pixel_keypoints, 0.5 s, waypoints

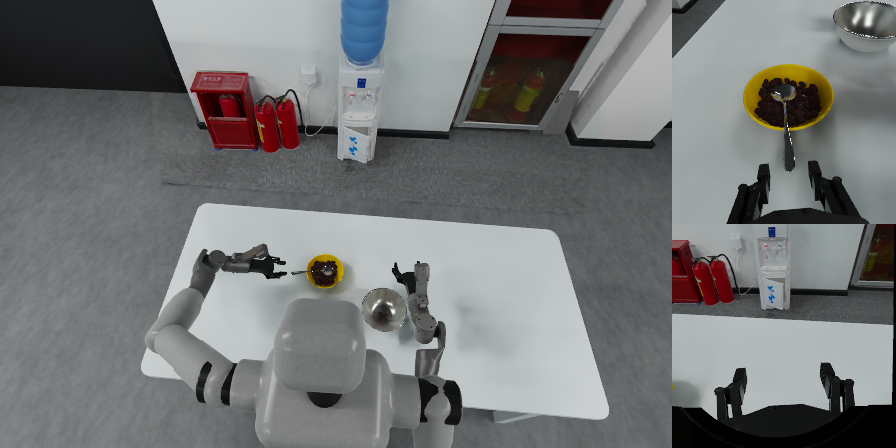R 247 143 1258, -5 -65 76, 100 -5 2, 72. L -201 169 1380, 86 14 49, 18 82 -54, 37. Camera 1349, 1 -55 -83

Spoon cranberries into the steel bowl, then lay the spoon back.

done
